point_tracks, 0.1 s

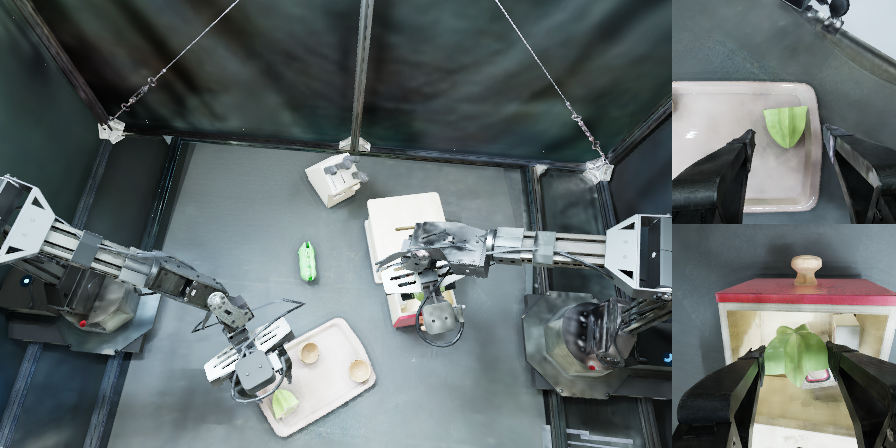R 172 131 874, 19 50 84, -97 23 7, 41. L -110 287 793, 35 83 44, -84 49 -24, 51. Camera 940, 2 -42 -91
0: (423.9, 265.1, 0.773)
1: (440.9, 288.1, 0.872)
2: (409.6, 295.1, 0.876)
10: (242.5, 338.6, 0.740)
11: (255.0, 399.5, 0.784)
12: (290.5, 376.1, 0.801)

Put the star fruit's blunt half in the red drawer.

0: (422.1, 271.7, 0.800)
1: (437.3, 293.5, 0.899)
2: (412.3, 299.4, 0.904)
10: (242.5, 338.6, 0.740)
11: (255.0, 399.5, 0.784)
12: (290.6, 376.1, 0.801)
